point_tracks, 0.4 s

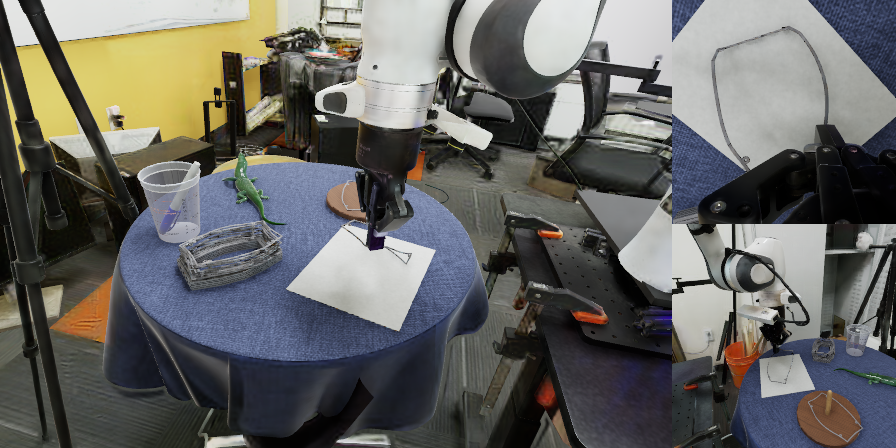R 55 23 545, -6 86 51, 31 50 -80, 3. Camera 378, 6 -85 -52
0: (386.0, 158.6, 0.484)
1: (372.4, 236.0, 0.555)
2: (378.8, 244.8, 0.536)

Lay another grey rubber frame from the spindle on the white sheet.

0: (364.6, 208.0, 0.503)
1: (354.2, 277.6, 0.572)
2: (359.1, 286.3, 0.556)
